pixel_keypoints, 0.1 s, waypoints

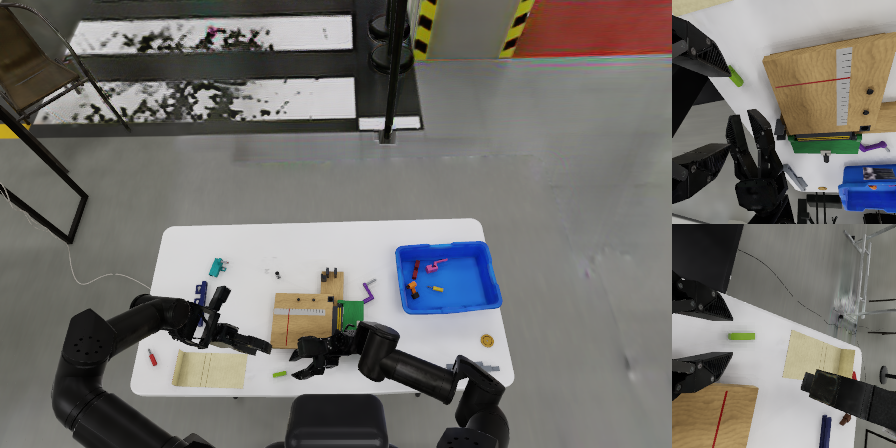R -122 429 1224, -68 48 56, -21 -85 48, 37. L -211 369 1185, 73 46 50, 65 -27 -71, 76. Camera 1339, -2 -49 -87

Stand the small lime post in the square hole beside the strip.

R486696500460725503458701499 L393669500438687497419690502
